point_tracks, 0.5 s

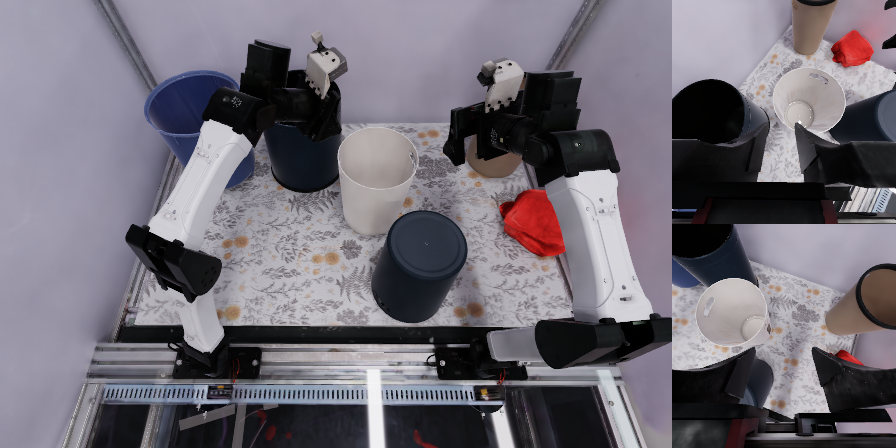R 263 -167 681, -28 -40 87, 93 -33 15, 90. L -9 -216 712, 73 -21 65, 55 75 -38, 42. Camera 858, -2 -51 -86
0: (511.7, 153.6, 0.577)
1: (443.4, 148.4, 0.673)
2: (491.7, 132.3, 0.689)
10: (283.8, 121.4, 0.634)
11: (339.7, 130.1, 0.700)
12: (323.6, 111.3, 0.724)

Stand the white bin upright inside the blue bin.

0: (538.9, 162.6, 0.591)
1: (467.8, 159.1, 0.689)
2: (514.1, 144.6, 0.708)
10: (319.0, 135.1, 0.621)
11: (372.3, 140.4, 0.688)
12: (353.8, 121.1, 0.710)
